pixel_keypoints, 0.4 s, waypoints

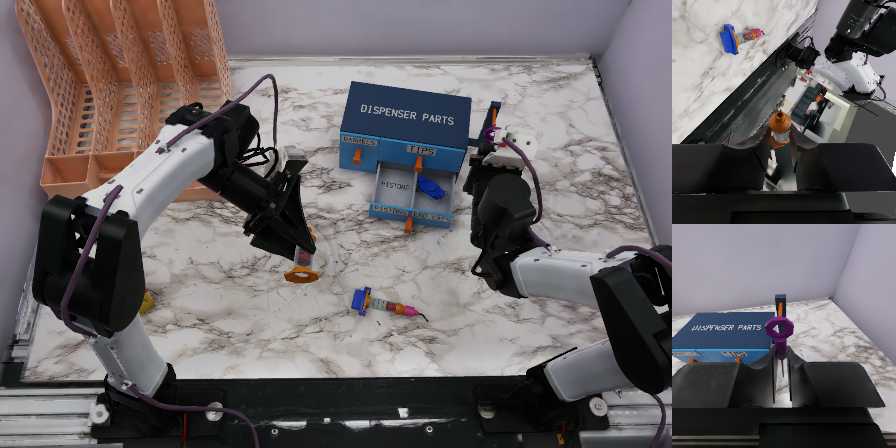R 256 -121 936, 16 -86 49, 99 15 -7, 14. L -49 32 811, 81 53 27, 55 -50 -67, 28. Camera 917, 1 -50 -87

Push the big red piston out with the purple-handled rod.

R668488407645394420657393425 L424441537496492558490497538
